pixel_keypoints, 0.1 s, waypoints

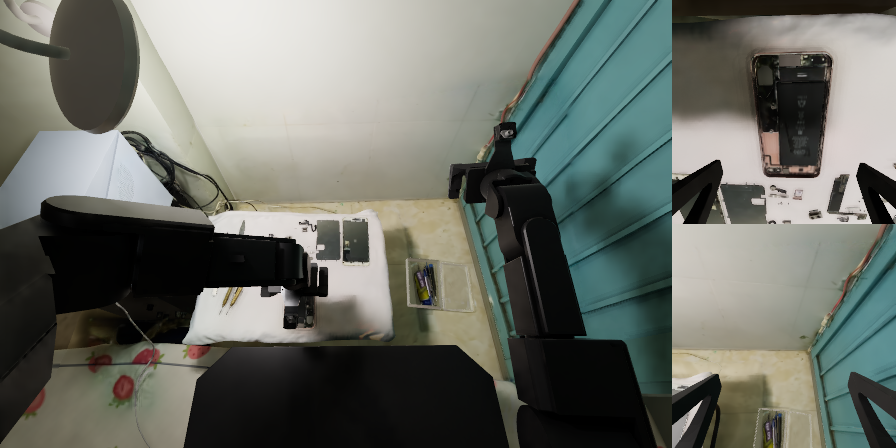R 288 -110 600, 7 -47 88, 99 -6 -11, 99. L -91 157 712, 0 49 87, -100 1 -1, 99. Base. Camera 779, 0 -49 -87

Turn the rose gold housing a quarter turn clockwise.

done
